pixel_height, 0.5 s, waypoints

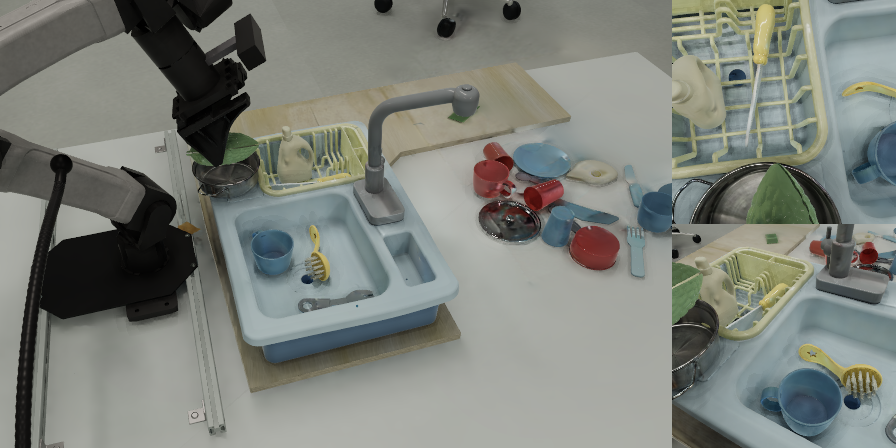R -172 534 721, 46 89 5, 16 -3 -99, 39. Camera 701, 0 68 73, 100 0 0

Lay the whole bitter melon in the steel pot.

R214150166502500500494
